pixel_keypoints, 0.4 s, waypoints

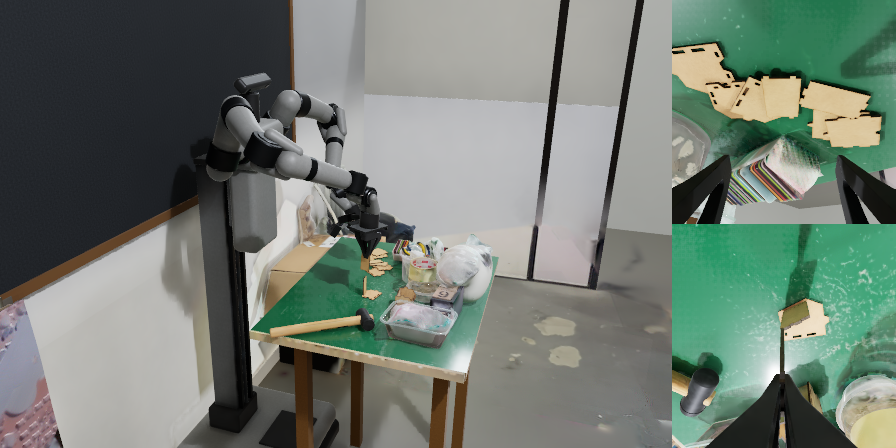R 91 91 1773, -6 95 32, 71 -19 68, 2. L 107 54 2031, 43 85 32, -31 -19 93, 66. Camera 832, 0 -94 -34

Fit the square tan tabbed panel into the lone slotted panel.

R532492492531551494533548491 L522476510527517512540527509
